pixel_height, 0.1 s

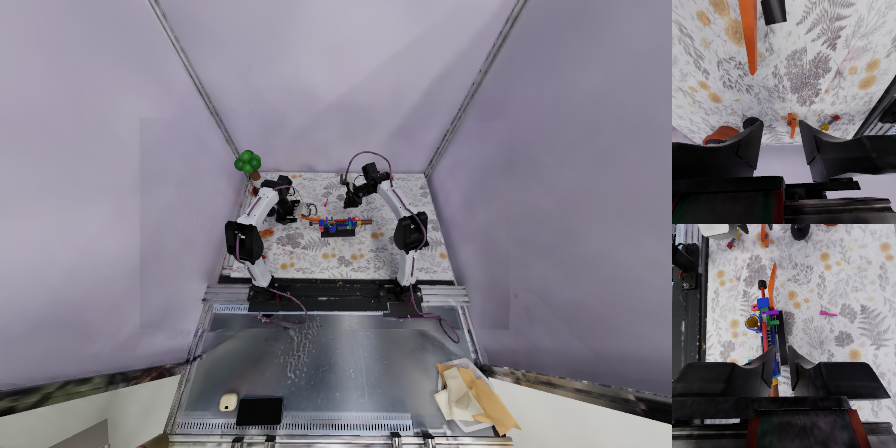R 45 782 562, -83 56 -1, 6 11 99, 24. L -246 835 516, 16 99 4, -7 5 -100, 57. Camera 972, 0 87 50, 100 0 0

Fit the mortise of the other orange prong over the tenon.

R345204190500500500499 L278220125502501525501
